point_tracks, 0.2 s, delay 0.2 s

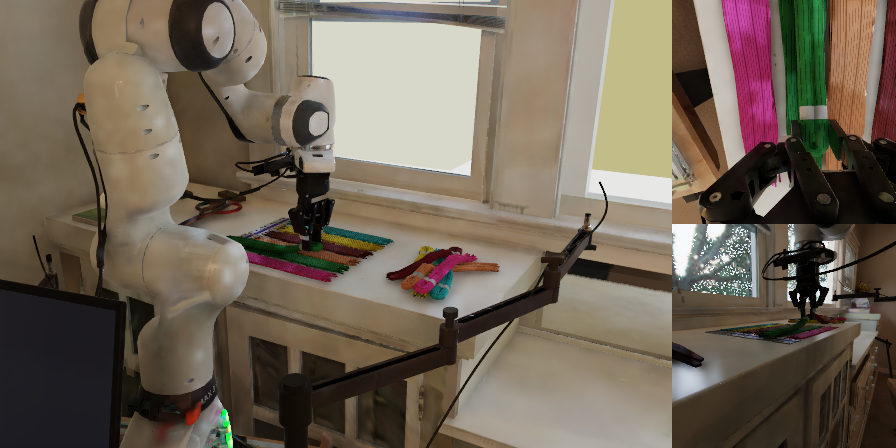R -52 41 1365, -3 96 29, 55 -23 80, 30. Camera 513, 1 -95 -32
0: (312.8, 188.5, 1.330)
1: (304.6, 246.3, 1.345)
2: (318.3, 240.3, 1.385)

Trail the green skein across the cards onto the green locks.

0: (331.6, 198.5, 1.305)
1: (328.7, 255.1, 1.335)
2: (333.8, 252.2, 1.351)
